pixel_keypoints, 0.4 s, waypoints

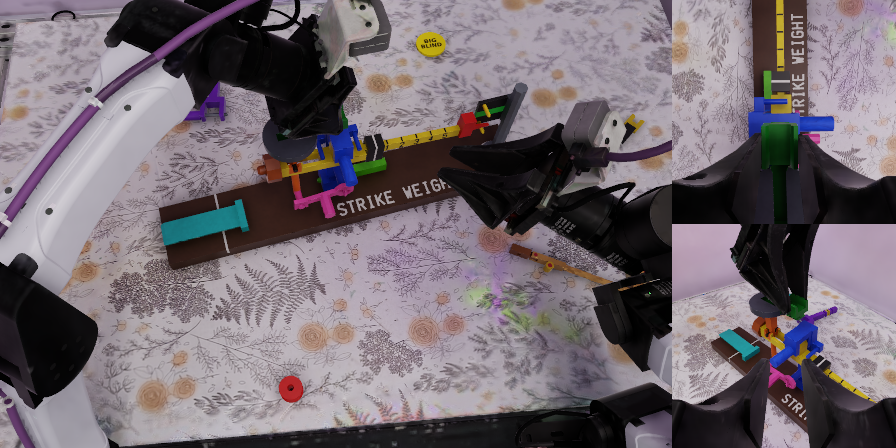R 124 -62 632, -85 -52 6, 50 -79 36, 26. L -3 -127 701, 72 9 69, 25 89 -39, 24. Camera 813, -1 -42 -91

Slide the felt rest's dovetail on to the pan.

R723499500610437499631382501 L414294500501344508496323495
